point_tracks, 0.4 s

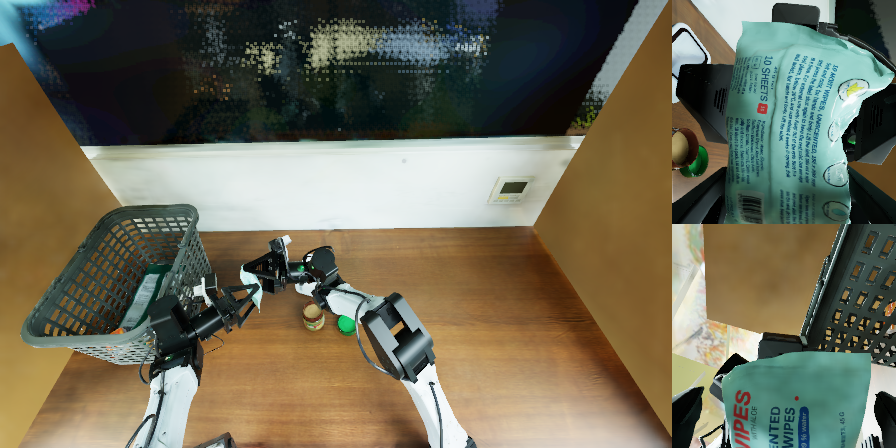R -216 130 731, -97 2 -25, -21 51 84, 94. L -200 171 709, 74 -42 53, 20 -61 -77, 66. Camera 894, -2 -69 -73
0: (297.6, 272.7, 0.761)
1: (248.6, 267.1, 0.683)
2: (250.6, 283.4, 0.779)
10: (205.7, 324.1, 0.646)
11: (253.5, 286.6, 0.676)
12: (254.0, 301.7, 0.742)

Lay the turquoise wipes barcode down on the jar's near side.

0: (297.5, 272.7, 0.761)
1: (249.1, 271.2, 0.704)
2: (250.2, 280.1, 0.758)
10: (205.7, 324.1, 0.646)
11: (253.6, 288.6, 0.685)
12: (254.0, 299.9, 0.734)
